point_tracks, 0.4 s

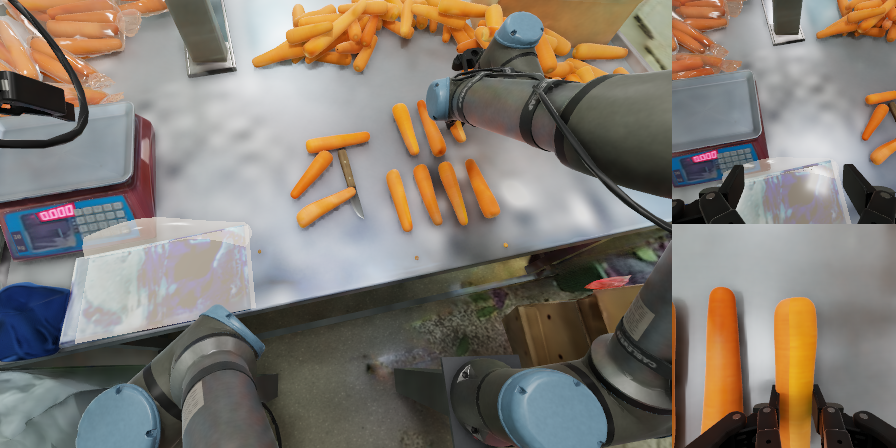R 330 -278 906, -4 24 97, 98 -19 8, 30. L -373 -136 406, -2 -9 100, 100 -2 2, 87. Camera 752, 0 -39 -92
0: (475.0, 96.2, 0.790)
1: (446.9, 124.7, 0.904)
2: (464.0, 121.8, 0.908)
10: (-87.2, 80.2, 0.286)
11: (79.1, 113.3, 0.407)
12: (-9.2, 114.6, 0.405)

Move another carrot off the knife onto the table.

0: (474.1, 97.8, 0.795)
1: (442.7, 126.5, 0.908)
2: (467.2, 122.3, 0.914)
10: (-87.2, 80.2, 0.286)
11: (79.1, 113.2, 0.407)
12: (-9.2, 114.5, 0.405)
